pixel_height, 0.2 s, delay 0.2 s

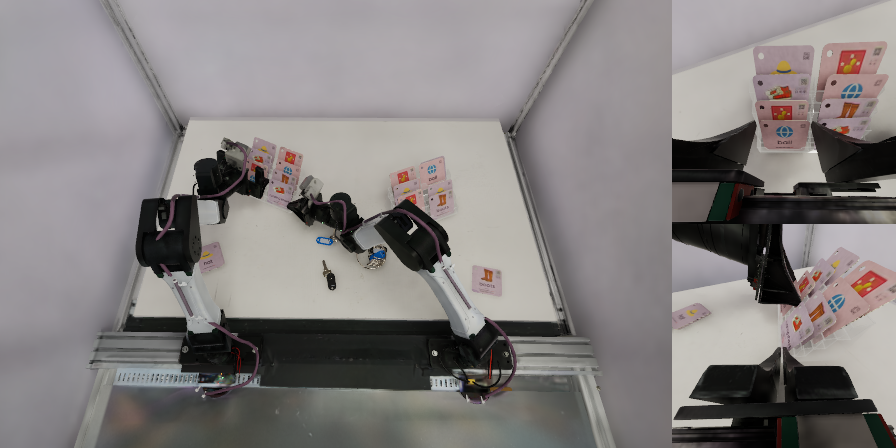R -140 902 587, -88 5 47, 47 -2 88, 0. L -257 871 680, 41 33 85, 89 4 -45, 90. Camera 941, -1 87 50, 100 1 0

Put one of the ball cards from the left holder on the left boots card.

R291210023496499496500 L253174070500500500483
